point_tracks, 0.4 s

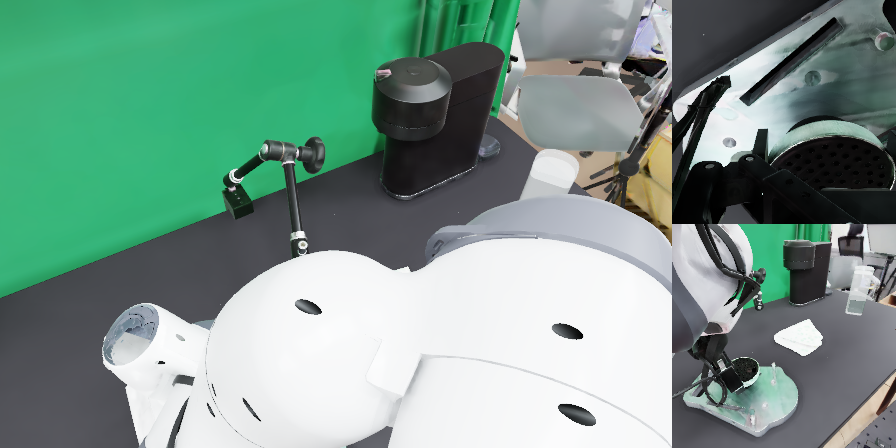R -137 301 806, 22 56 80, -43 -68 59, 81. Camera 871, 0 -65 -76
0: (216.9, 394.9, 0.711)
1: (259.1, 448.5, 0.776)
2: (237.5, 389.5, 0.837)

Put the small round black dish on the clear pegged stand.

0: (215.3, 399.7, 0.725)
1: (252.6, 439.6, 0.803)
2: (240.7, 403.4, 0.840)
